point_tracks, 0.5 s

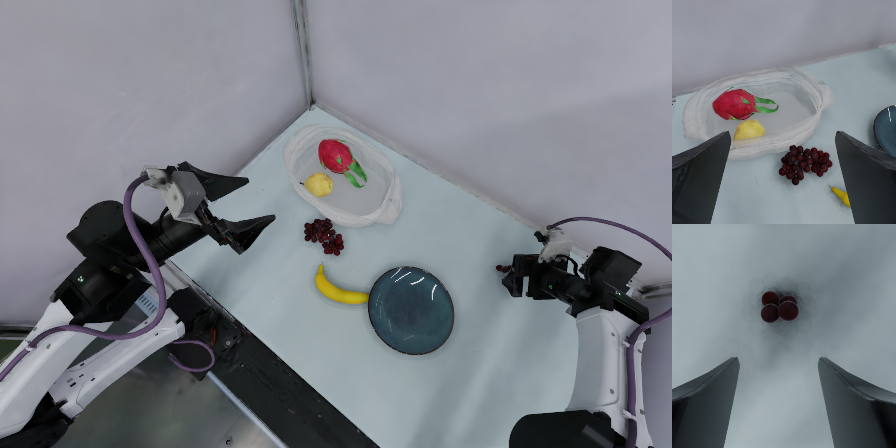R 462 140 689, -1 -17 99, 100 -3 0, 67. L -147 -44 489, 80 -54 25, 60 75 -27, 88. Camera 751, 0 -41 -91
0: (559.0, 301.0, 0.570)
1: (503.0, 280.4, 0.689)
2: (537.4, 279.2, 0.689)
10: (191.1, 236.6, 0.460)
11: (269.9, 222.0, 0.475)
12: (238.6, 177.8, 0.504)

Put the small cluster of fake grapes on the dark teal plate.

0: (561.7, 300.5, 0.564)
1: (504.1, 279.1, 0.681)
2: (538.2, 277.0, 0.683)
